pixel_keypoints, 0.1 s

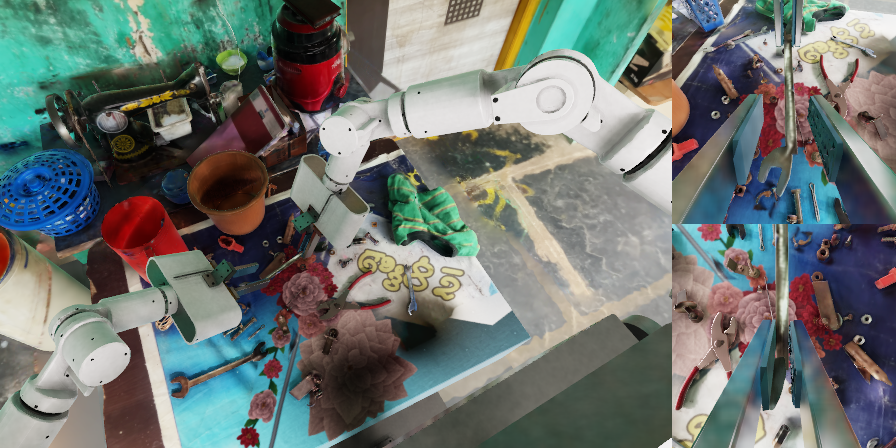R -63 51 847, -34 69 64, -61 -68 40, 9. L -152 100 800, 62 -11 78, 61 69 -39, 31. Camera 893, 0 -51 -86

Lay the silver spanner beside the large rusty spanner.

R487475497471542500465531496 L378595522436587522423563518
